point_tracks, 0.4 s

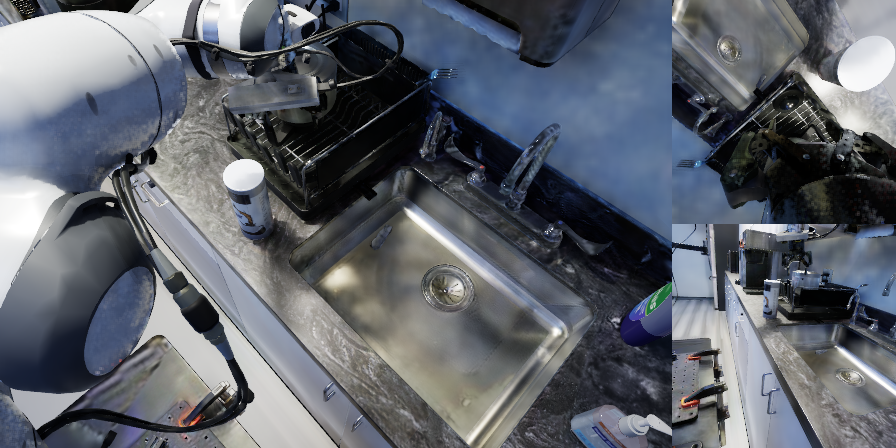R -82 -186 817, 13 46 88, -99 8 10, 83. Camera 798, 1 -54 -84
0: (277.3, 78.3, 0.712)
1: (319.7, 123.4, 0.812)
2: (266.5, 129.0, 0.822)

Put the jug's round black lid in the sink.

0: (298.6, 79.3, 0.772)
1: (336.5, 120.3, 0.872)
2: (286.7, 129.8, 0.879)
